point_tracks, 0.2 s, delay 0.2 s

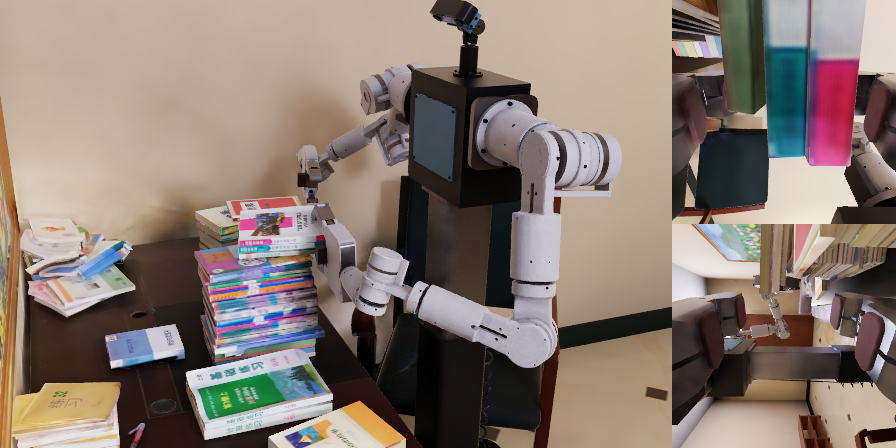R -62 -80 2361, 11 39 -91, 0 92 39, 101. L -45 16 2039, -26 -33 91, -1 -94 -35, 36. Camera 1018, 0 -94 -34
0: (312.1, 183.3, 2.471)
1: (315.1, 178.0, 2.337)
2: (315.5, 215.9, 2.385)
10: (330.3, 247.0, 1.931)
11: (318.2, 220.1, 2.030)
12: (318.5, 240.5, 2.049)

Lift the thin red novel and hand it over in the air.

0: (312.1, 189.4, 2.474)
1: (314.5, 182.4, 2.341)
2: (315.2, 220.8, 2.383)
10: (330.6, 247.8, 1.930)
11: (318.7, 223.1, 2.032)
12: (318.8, 239.4, 2.047)
